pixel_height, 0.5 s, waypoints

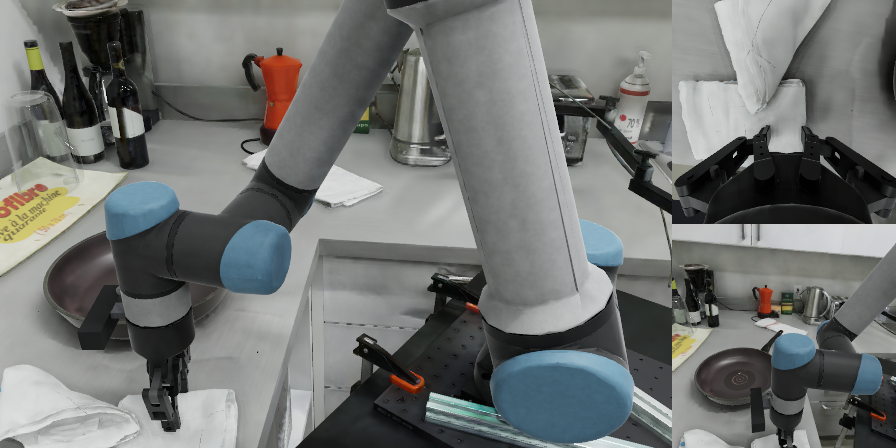R -206 582 567, 0 100 0, -1 0 100, 45. Camera 613, 0 49 87, 100 0 0

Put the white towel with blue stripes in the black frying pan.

R176406029500501499456
